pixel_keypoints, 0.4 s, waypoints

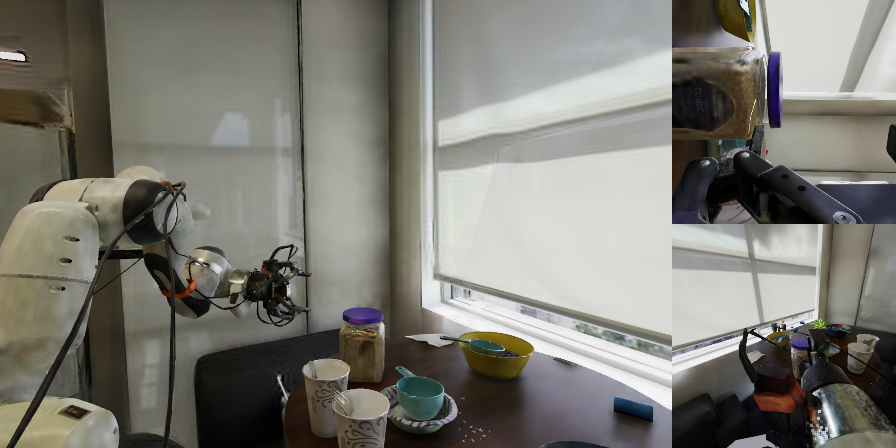R -65 177 958, 95 6 -31, 4 -100 -8, 88. Camera 424, -1 -100 -6

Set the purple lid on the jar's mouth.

R433594502473633502475571502
